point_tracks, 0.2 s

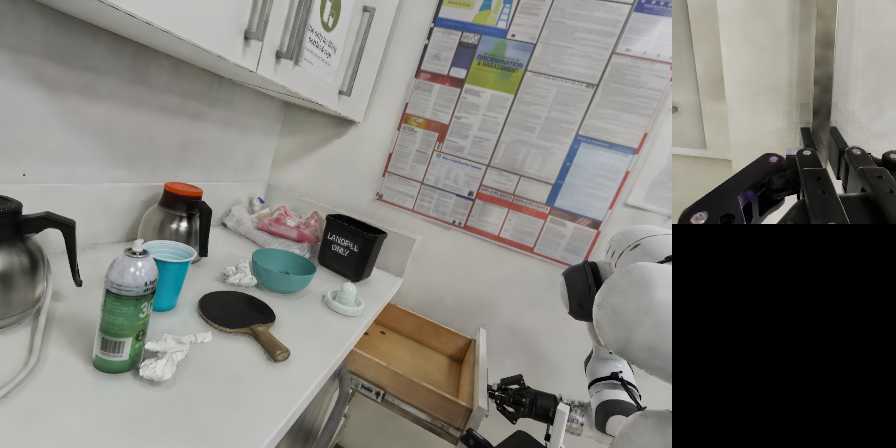R 405 449 996, -92 -14 37, 10 -99 -14, 15. Camera 407, 28 -93 -22
0: (535.6, 404.8, 0.951)
1: (484.9, 396.3, 0.998)
2: (486.9, 384.4, 0.993)

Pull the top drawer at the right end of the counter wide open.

0: (545.6, 411.1, 0.938)
1: (494.2, 399.5, 0.983)
2: (495.4, 392.7, 0.980)
